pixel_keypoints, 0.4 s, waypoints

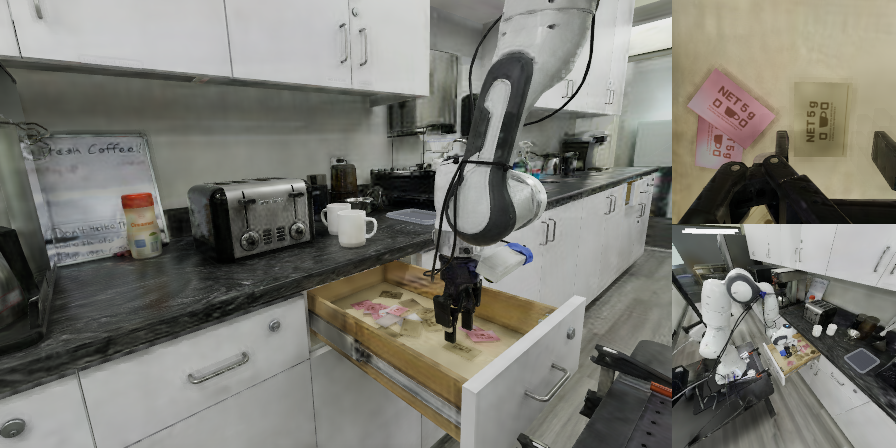R 249 218 654, 8 98 19, -76 18 -63, 61. Camera 248, -5 -98 -21

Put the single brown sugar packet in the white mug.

R617588521629658520607683516
